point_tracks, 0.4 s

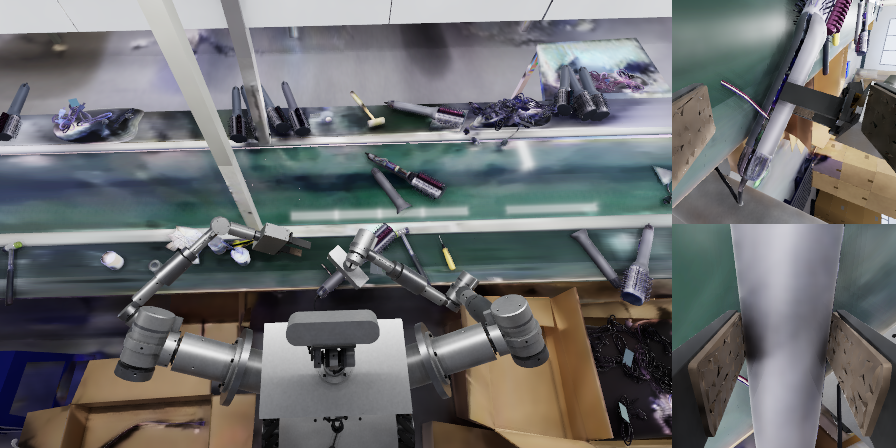R 28 176 1311, -9 25 96, 68 72 -13, 41. L -119 88 1283, 88 29 37, 46 -38 -80, 73. Camera 1287, -1 -46 -89
0: (347.5, 267.8, 1.196)
1: (338.0, 266.1, 1.315)
2: (349.3, 278.5, 1.307)
10: (270.4, 239.7, 1.239)
11: (307.6, 244.4, 1.246)
12: (297.6, 253.0, 1.321)

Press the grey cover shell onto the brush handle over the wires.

0: (346.5, 266.9, 1.197)
1: (338.3, 266.6, 1.316)
2: (348.5, 277.5, 1.308)
10: (270.4, 239.7, 1.239)
11: (307.6, 244.3, 1.246)
12: (297.6, 253.0, 1.321)
